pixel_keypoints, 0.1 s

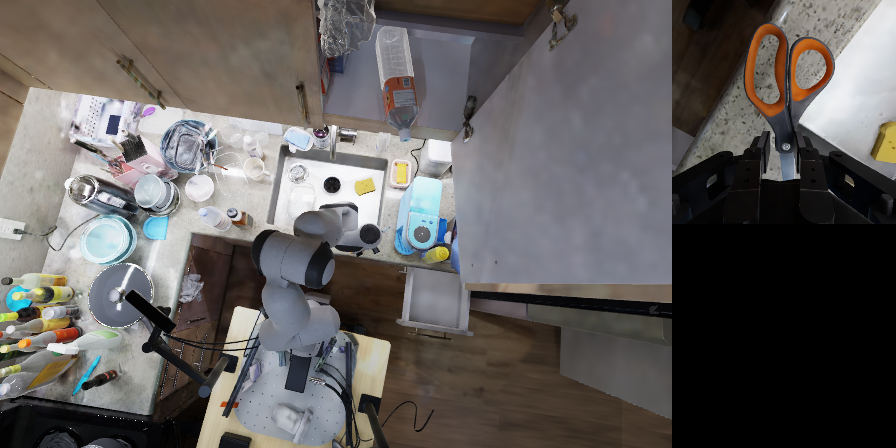R 146 68 1456, 10 11 99, -45 -88 14, 22. Camera 1532, 0 -17 -99

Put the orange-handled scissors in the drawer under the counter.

R539543477537544481534537478
